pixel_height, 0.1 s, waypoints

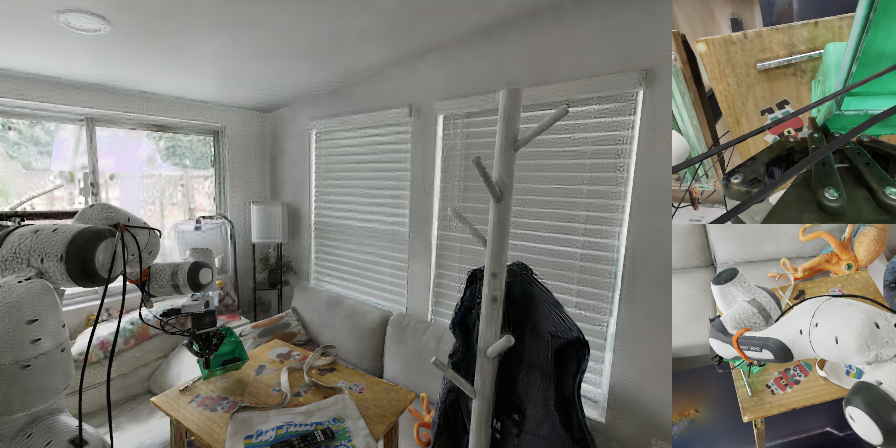R -377 557 1012, 9 98 -17, 70 6 71, 3. Camera 635, 0 12 99, 100 -2 0

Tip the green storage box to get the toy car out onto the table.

R184380075527492522497
